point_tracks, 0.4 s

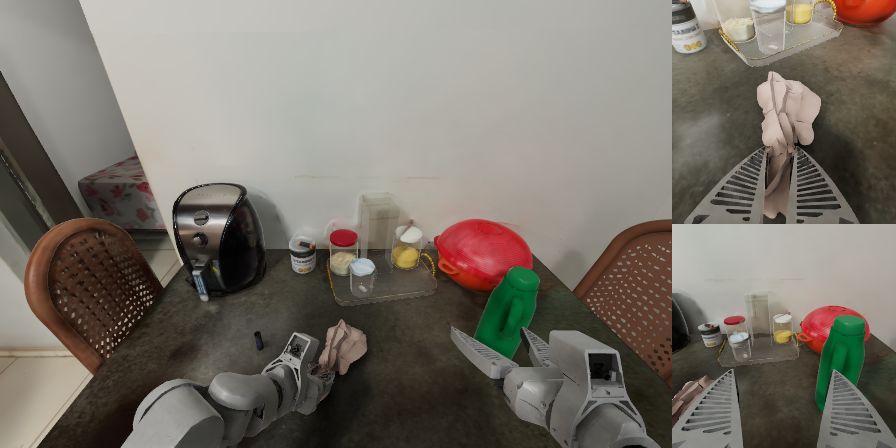R 282 202 498, -2 -14 99, 100 1 2, 119. L -31 355 647, 33 33 89, 88 24 -41, 32. Base. Camera 662, -1 -87 -50
0: (539.2, 380.7, 0.379)
1: (452.0, 334.0, 0.497)
2: (527.0, 334.4, 0.499)
10: (301.0, 381.8, 0.541)
11: (332.6, 377.5, 0.637)
12: (314.0, 367.5, 0.658)
base: (0.000, 0.000, 0.000)

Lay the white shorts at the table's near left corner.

0: (539.2, 380.5, 0.379)
1: (452.0, 334.0, 0.497)
2: (526.9, 334.4, 0.499)
10: (296.2, 363.1, 0.500)
11: (325.5, 355.5, 0.604)
12: (317.9, 351.7, 0.612)
